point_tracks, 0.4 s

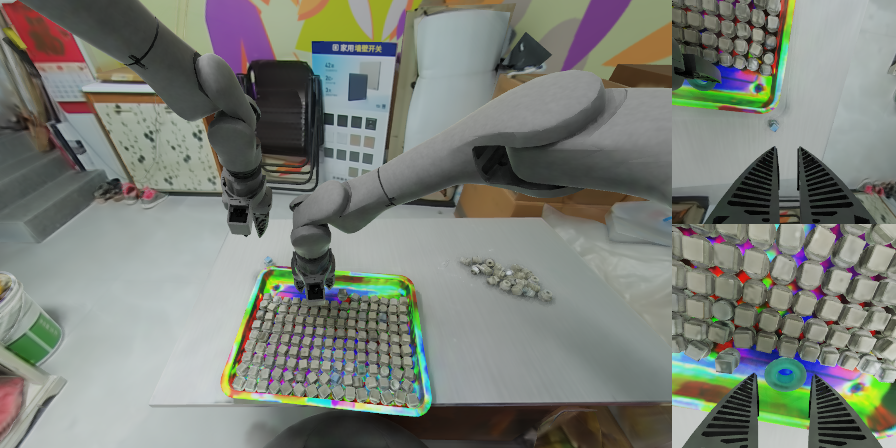R -58 175 755, -4 52 85, -99 8 -9, 67. L -215 20 705, -17 52 84, -98 -6 -16, 25. Base. Camera 654, 0 -78 -63
0: (313.9, 270.7, 0.653)
1: (330.8, 285.2, 0.759)
2: (299.4, 288.2, 0.751)
10: (248.6, 205.2, 0.604)
11: (244.1, 231.2, 0.701)
12: (262.1, 232.2, 0.708)
base: (0.000, 0.000, 0.000)

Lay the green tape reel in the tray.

0: (312.3, 247.6, 0.608)
1: (330.6, 266.2, 0.715)
2: (296.9, 269.1, 0.707)
10: (248.6, 205.2, 0.604)
11: (244.2, 231.2, 0.701)
12: (261.9, 232.2, 0.708)
